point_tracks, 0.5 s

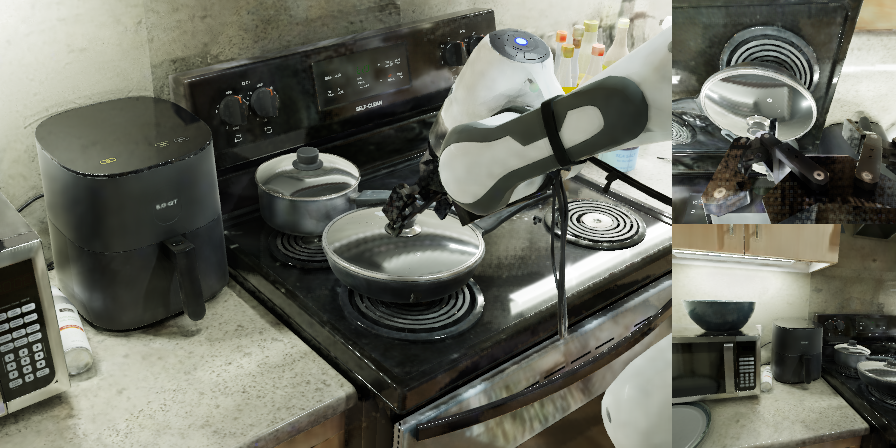R 115 -3 1186, -25 57 78, -82 29 -48, 79. Camera 791, 0 -87 -50
0: (446.9, 169.6, 1.093)
1: (443.3, 212.1, 1.210)
2: (389.2, 232.5, 1.162)

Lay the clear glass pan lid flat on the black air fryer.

0: (453.3, 165.0, 1.155)
1: (447.1, 190.9, 1.280)
2: (391.5, 205.9, 1.241)
